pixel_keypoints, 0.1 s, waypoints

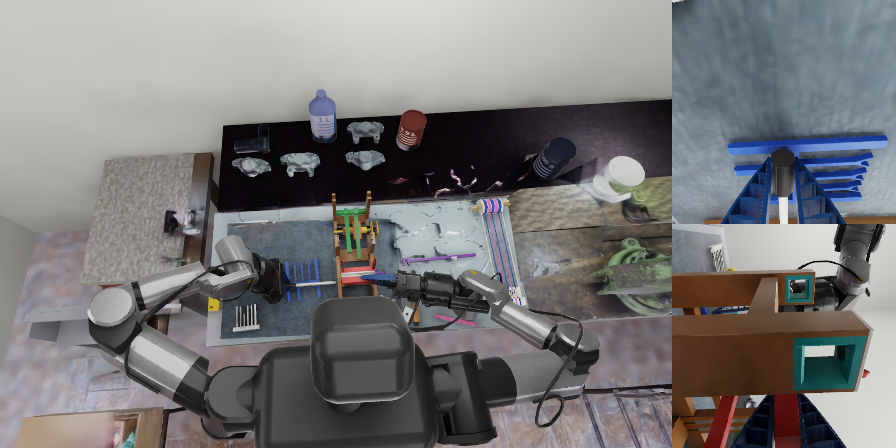R 79 146 1007, -99 -11 7, -2 -39 -92, 15. L -145 184 1123, 28 34 90, -9 -92 38, 16. Camera 1133, -2 -39 -92

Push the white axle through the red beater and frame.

R574589500529581493529579507 L436582505453590502452600507
